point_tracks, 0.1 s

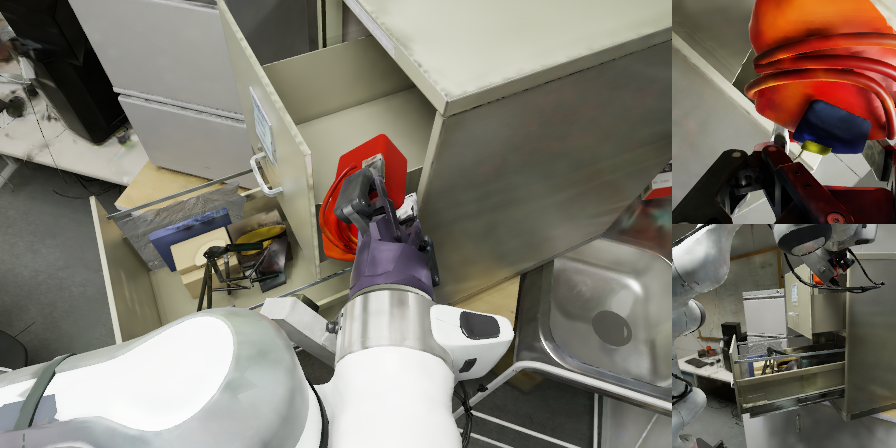R 58 -50 498, 9 -70 71, -63 -59 -51, 62. Camera 1107, -1 -56 -83
0: (386.9, 261.0, 0.413)
1: (407.4, 202.3, 0.518)
2: (365.9, 156.1, 0.477)

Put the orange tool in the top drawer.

0: (398.6, 247.8, 0.416)
1: (403.9, 181.8, 0.513)
2: (382.3, 157.6, 0.490)
